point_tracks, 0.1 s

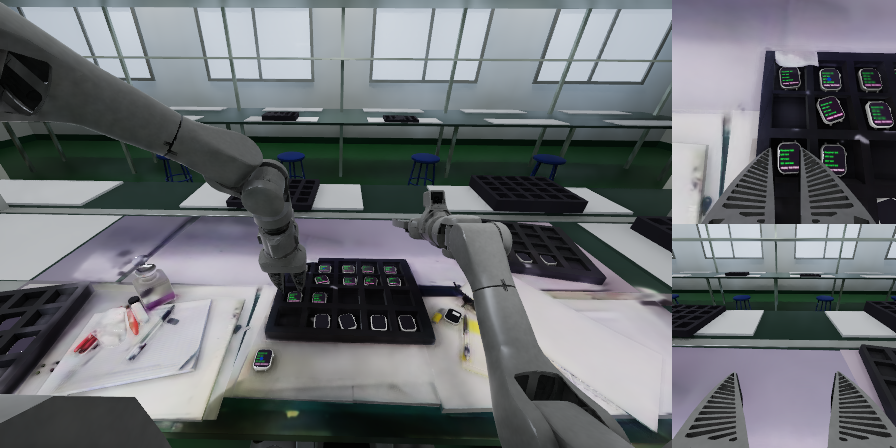R 251 -6 872, 1 -9 100, 100 0 -1, 119. L -117 166 709, 1 69 73, 100 -1 0, 33. Base. Camera 553, 1 -86 -51
0: (426.2, 225.5, 0.752)
1: (392.4, 222.1, 0.872)
2: (435.7, 222.0, 0.871)
10: (284.7, 260.3, 0.621)
11: (301.4, 287.2, 0.709)
12: (281.1, 287.4, 0.709)
base: (0.000, 0.000, 0.000)

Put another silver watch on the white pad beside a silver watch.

0: (426.2, 225.5, 0.752)
1: (392.4, 222.2, 0.872)
2: (435.7, 222.1, 0.871)
10: (287.9, 259.0, 0.623)
11: (304.2, 286.6, 0.710)
12: (283.4, 286.6, 0.710)
